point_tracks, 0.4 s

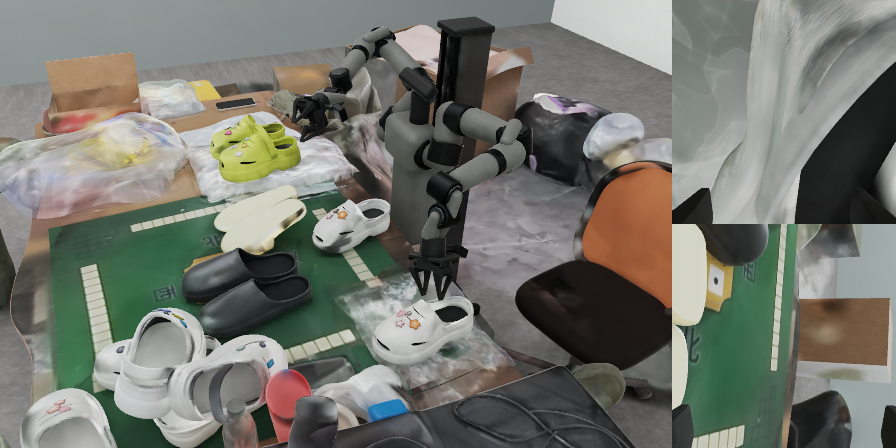R -104 -268 1718, -47 73 -50, -29 -66 -70, 68. L 226 162 1415, 0 99 16, 66 12 -74, 50. Camera 1013, 0 -83 -56
0: (319.9, 103.4, 1.777)
1: (304.5, 141.6, 1.748)
2: (294.4, 117.9, 1.687)
10: (433.4, 242.7, 1.395)
11: (443.9, 296.0, 1.389)
12: (420.8, 290.0, 1.440)

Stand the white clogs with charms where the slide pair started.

0: (319.9, 103.4, 1.778)
1: (304.5, 141.6, 1.749)
2: (294.3, 117.8, 1.687)
10: (433.2, 255.9, 1.401)
11: (436.8, 306.9, 1.411)
12: (428.3, 304.5, 1.430)
